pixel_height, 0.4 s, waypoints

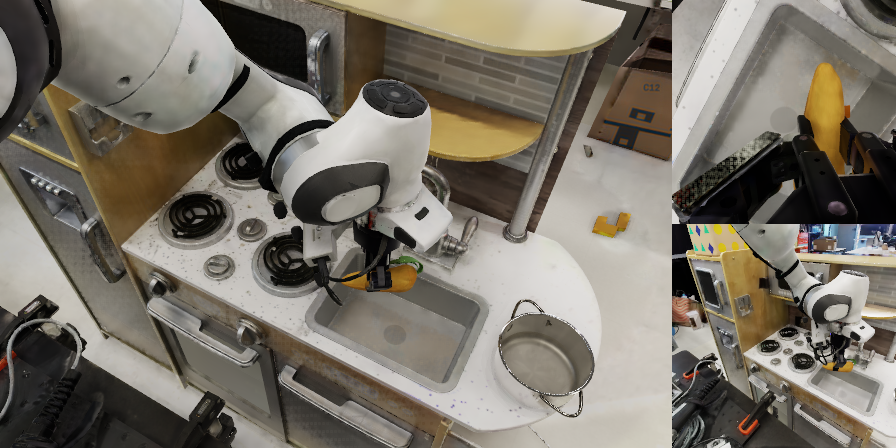R 55 694 491, -3 100 4, -6 -4 100, 23. Camera 832, 0 76 65, 100 0 0

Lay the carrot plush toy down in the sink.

R384284140508481506477
